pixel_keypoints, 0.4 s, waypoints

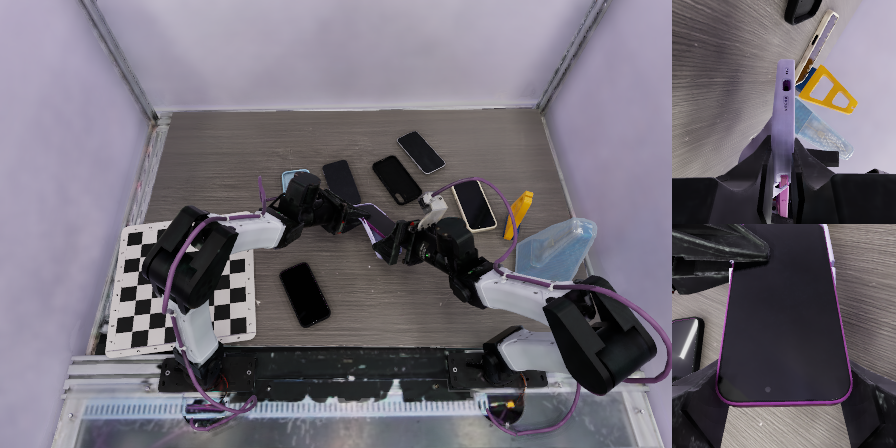R 124 42 972, -61 -38 69, 78 -13 62, 75. L 62 -20 999, 73 -13 67, 28 -84 -47, 11. Camera 953, -2 -48 -87

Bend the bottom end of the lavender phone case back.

R594559492541533498565525489 L488494486529479486526489482
